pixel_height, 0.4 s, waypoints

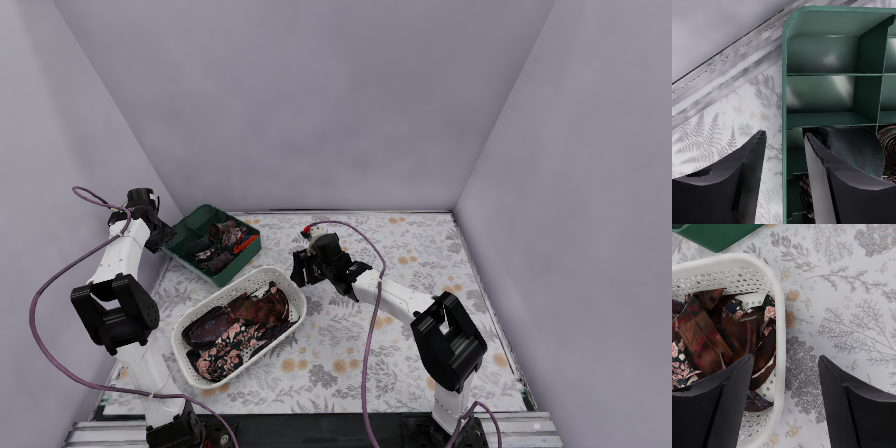R -104 716 444, -68 53 51, 72 35 60, 53. L -554 706 544, -47 79 40, 53 -11 84, 32. Camera 854, 0 74 67, 100 0 0

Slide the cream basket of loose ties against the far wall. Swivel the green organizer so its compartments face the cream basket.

R294289071499499499499 L171252071500499501499
